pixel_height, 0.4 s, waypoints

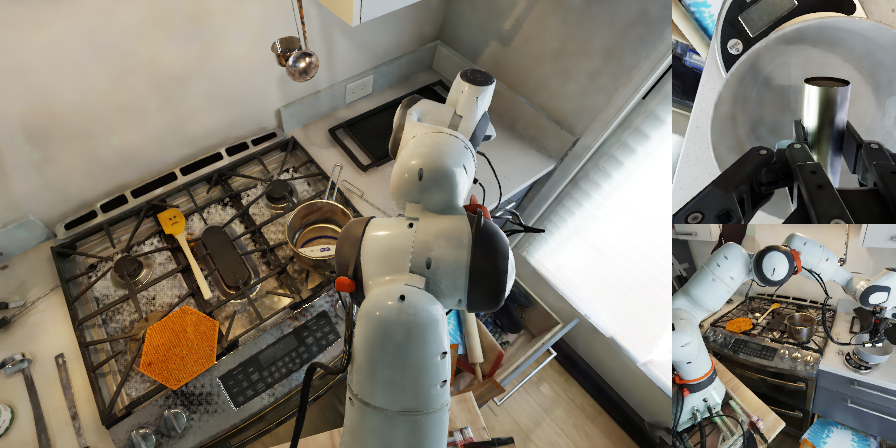R 291 784 653, 4 100 6, -82 -1 57, 30. Camera 903, 0 84 54, 100 0 0

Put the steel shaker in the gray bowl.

R434184087501503502470
